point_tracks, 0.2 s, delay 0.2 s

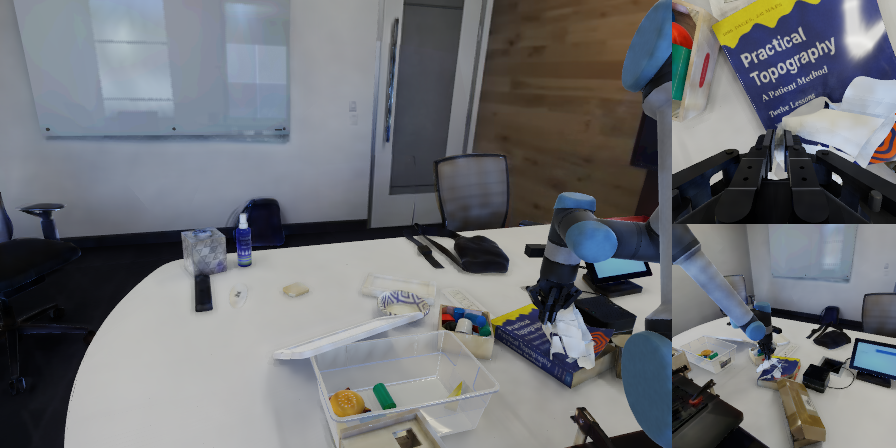R 510 222 1001, -4 94 35, 100 1 8, 9. Camera 661, 4 -94 -34
0: (558.4, 271.5, 0.960)
1: (541.5, 316.1, 1.000)
2: (553.1, 316.0, 1.003)

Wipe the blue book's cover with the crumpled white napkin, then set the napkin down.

0: (558.6, 274.4, 0.960)
1: (543.7, 319.1, 1.000)
2: (551.6, 319.0, 1.002)
